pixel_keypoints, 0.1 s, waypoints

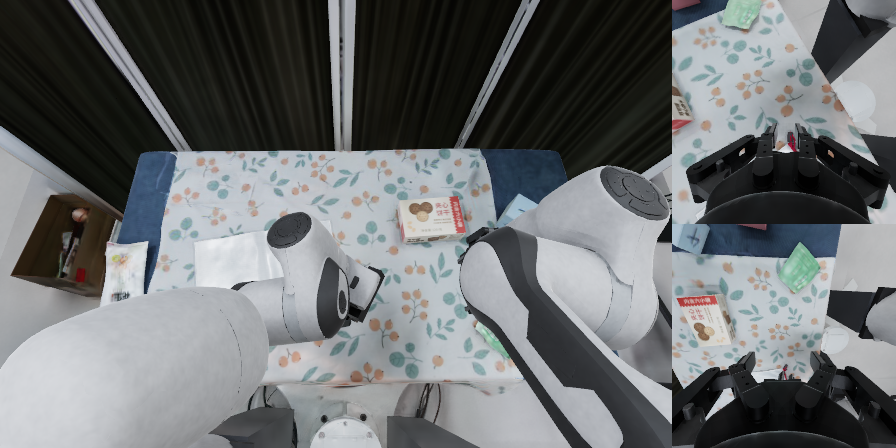R 233 106 645, -17 42 89, 0 90 -43, 78. L 47 178 771, 35 52 78, -47 82 -34, 27. Camera 864, -3 -39 -92

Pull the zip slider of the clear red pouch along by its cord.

R671556500627548502636634499 L498597518506644521519608525
